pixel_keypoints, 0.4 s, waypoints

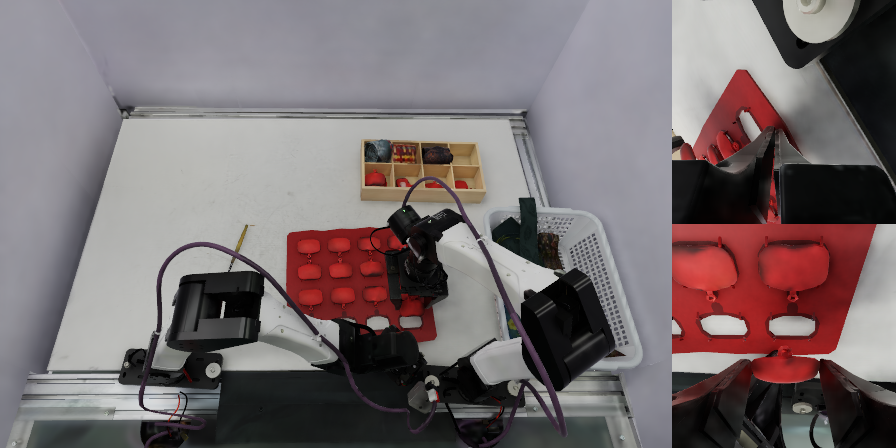R 158 162 922, -4 48 88, 100 -4 7, 53. L 150 246 933, 67 18 72, -52 81 29, 0. Camera 944, 1 -51 -86

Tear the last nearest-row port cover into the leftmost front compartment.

R590584490564620490593618488 L530679516558684520563674521
